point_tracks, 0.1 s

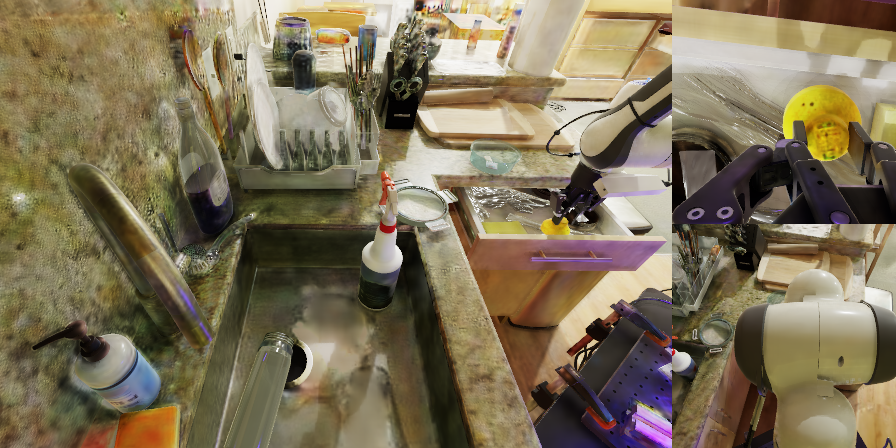R 593 -12 844, -1 74 67, -99 6 -8, 36. Camera 665, 3 -73 -68
0: (588.8, 181.0, 0.763)
1: (574.0, 218.6, 0.847)
2: (553.9, 219.8, 0.842)

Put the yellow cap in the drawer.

0: (583.3, 189.3, 0.780)
1: (562.4, 225.6, 0.863)
2: (555.4, 226.0, 0.861)
